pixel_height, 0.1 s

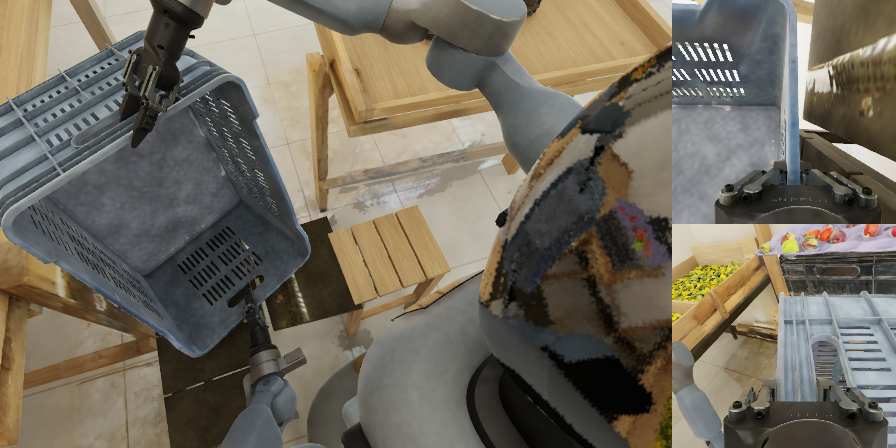R -295 433 356, -47 59 -66, -68 24 69, 41. L -234 985 289, -35 20 92, 14 98 -17, 10. Camera 1042, 0 90 44, 100 0 0

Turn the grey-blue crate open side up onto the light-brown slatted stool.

R131137606500500499479 L247289058500500500490
